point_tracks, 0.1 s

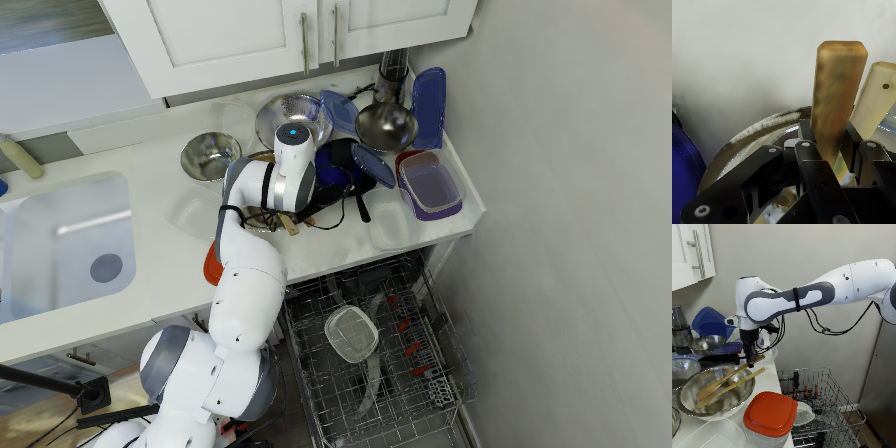R -102 -37 1189, -4 43 90, -82 50 -27, 24. Camera 1187, 1 -46 -89
0: (297.4, 188.6, 1.081)
1: (305.9, 206.7, 1.195)
2: (292.5, 214.4, 1.183)

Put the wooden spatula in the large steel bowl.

0: (299.3, 188.3, 1.103)
1: (304.0, 208.5, 1.213)
2: (297.9, 211.9, 1.208)
